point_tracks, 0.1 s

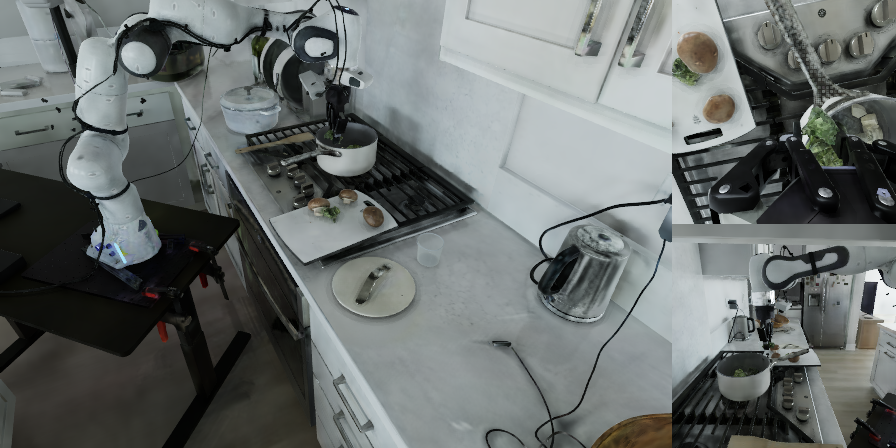R -6 -259 1249, -10 79 61, -28 -61 74, 31. Camera 744, 0 -80 -61
0: (337.9, 97.4, 1.176)
1: (336.4, 140.6, 1.230)
2: (331.6, 132.8, 1.268)

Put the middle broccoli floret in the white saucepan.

0: (341.7, 91.7, 1.200)
1: (336.5, 131.9, 1.265)
2: (335.8, 128.9, 1.280)
